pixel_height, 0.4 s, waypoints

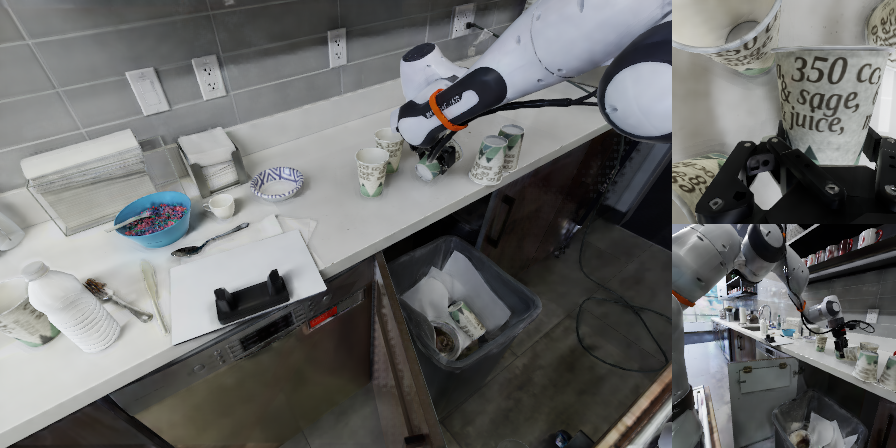R 249 500 803, 27 93 24, 61 2 -79, 70. Camera 538, -4 66 75, 100 6 0

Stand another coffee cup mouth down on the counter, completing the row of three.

R437167044499503497501
